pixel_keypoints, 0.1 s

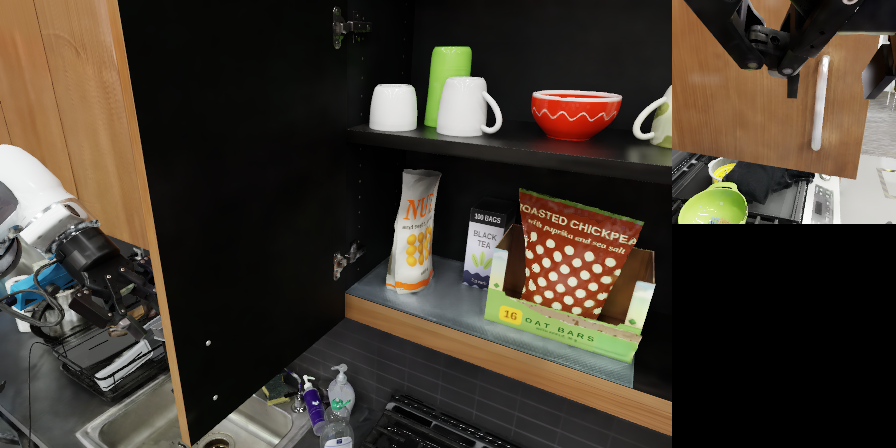R -271 146 666, 70 72 -2, -37 34 -86, 52. Camera 1034, 0 -93 -37

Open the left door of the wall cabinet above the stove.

R264560498335629494302665499
